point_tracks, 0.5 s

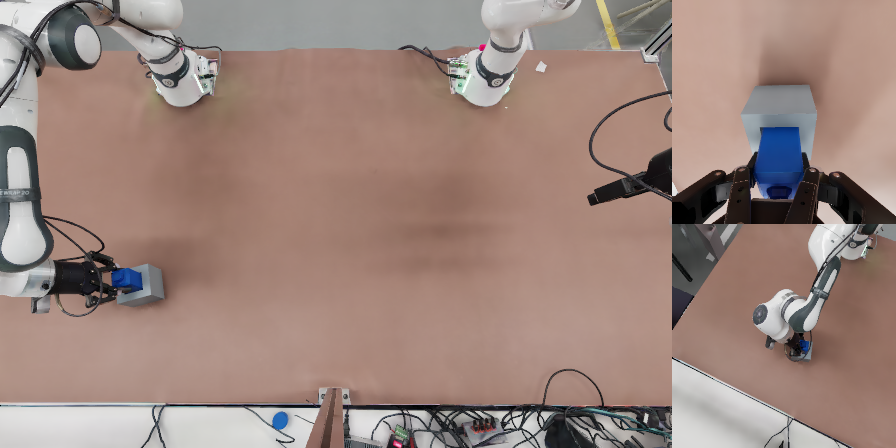R -553 147 939, 49 16 86, -27 -91 32, 47. Camera 1046, -1 -33 -94
0: (74.5, 278.3, 0.836)
1: (126.4, 292.2, 0.929)
2: (124.4, 267.7, 0.950)

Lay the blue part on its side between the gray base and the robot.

0: (68.0, 276.5, 0.816)
1: (121.2, 283.2, 0.914)
2: (120.5, 273.2, 0.923)
